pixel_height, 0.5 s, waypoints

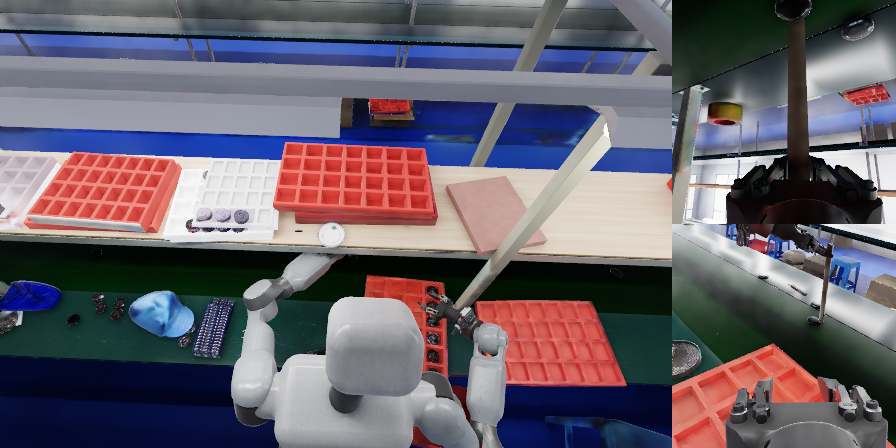R 357 1280 537, -52 53 67, 72 -14 67, 53. L 149 1244 916, 52 37 77, -83 -1 56, 25. Camera 1470, 1 82 57, 100 -1 0

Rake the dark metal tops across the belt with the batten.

R423298190500500500501 L357229230499501499475
